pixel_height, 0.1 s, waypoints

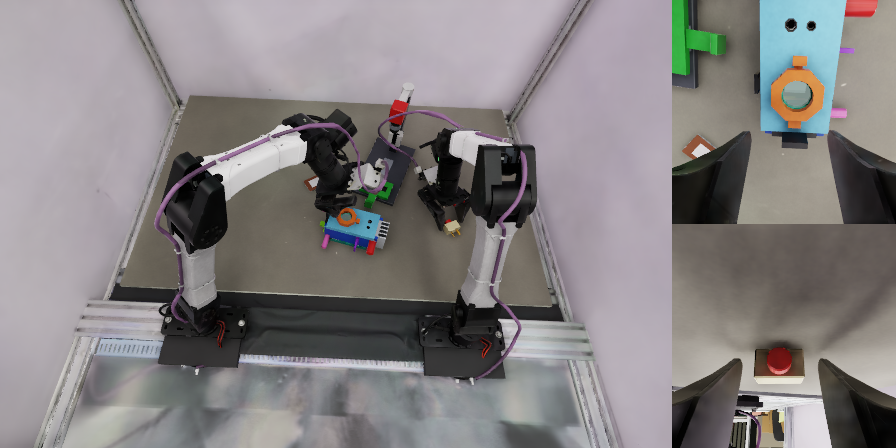R 332 850 487, 12 96 -25, 92 -1 39, 62. L 20 734 472, 47 88 -10, -22 1 -98, 64. Camera 869, 1 87 49, 100 -2 0

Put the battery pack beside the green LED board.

R449223011500502502499 L339202136500500500501
